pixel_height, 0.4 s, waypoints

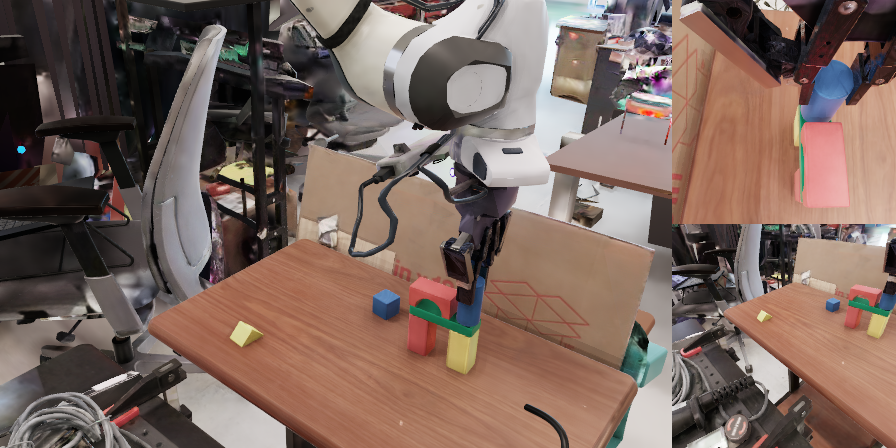R 168 420 639, -2 100 -1, -60 -2 -80, 31. Camera 546, 0 46 89, 100 0 0

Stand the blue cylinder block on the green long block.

R472288126500500500538
